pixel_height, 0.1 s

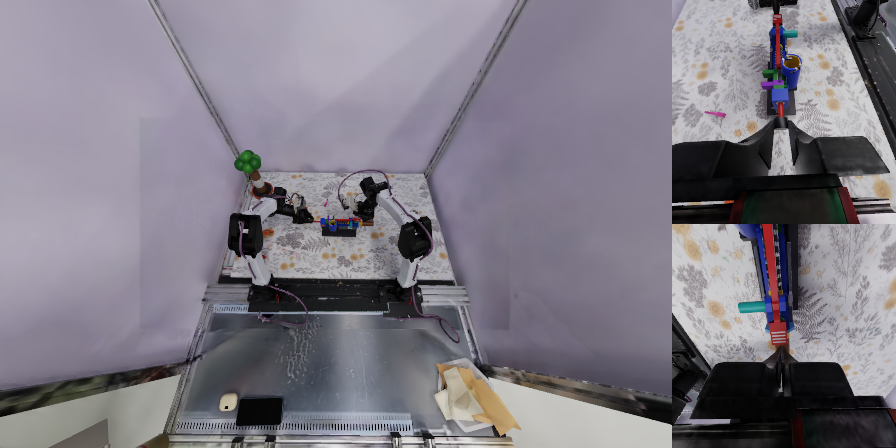R 140 851 515, -34 94 3, 11 0 99, 0. L -127 855 522, 94 34 -3, -3 -1 -100, 21. Camera 972, 0 87 50, 100 0 0

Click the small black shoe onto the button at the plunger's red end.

L311219114501500500479
